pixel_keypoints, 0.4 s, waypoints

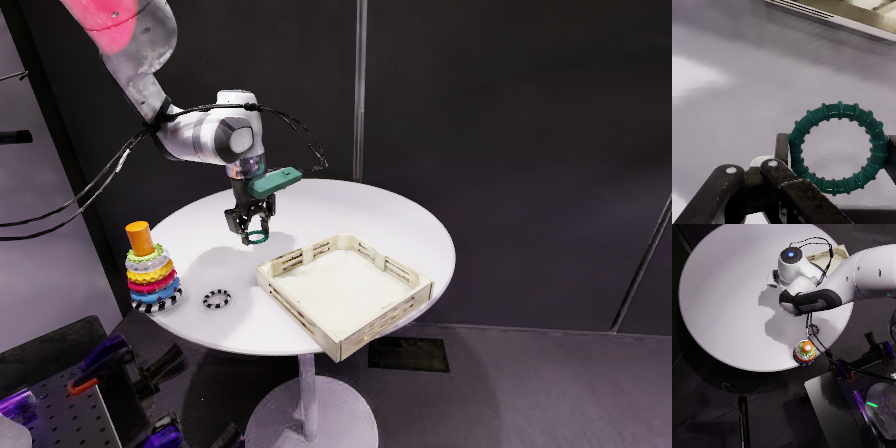R -202 31 876, 2 88 47, -58 39 -72, 64. Camera 528, 0 -88 -48

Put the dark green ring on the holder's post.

R365373343382450343368459369
